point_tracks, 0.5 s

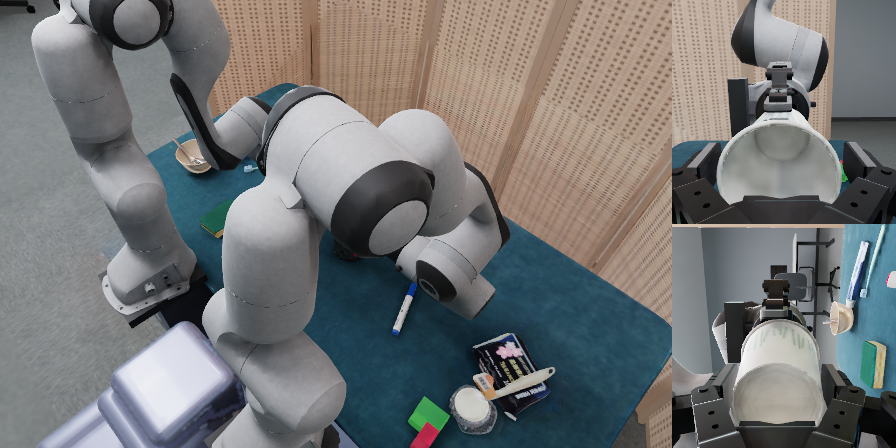R 37 -31 1023, -70 -54 46, 0 64 77, 59. L 6 -54 1036, 71 53 -46, -70 55 -45, 85. Camera 1010, 0 -63 -77
0: (396.4, 241.1, 0.967)
1: (353.9, 196.7, 0.992)
2: (353.0, 221.3, 1.053)
10: (301.2, 172.1, 1.091)
11: (321.6, 212.2, 1.012)
12: (355.7, 186.5, 1.059)

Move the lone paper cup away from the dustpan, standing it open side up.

0: (396.3, 241.2, 0.968)
1: (353.9, 196.7, 0.992)
2: (353.0, 221.4, 1.053)
10: (302.7, 172.7, 1.090)
11: (326.2, 211.1, 1.017)
12: (354.2, 190.2, 1.055)
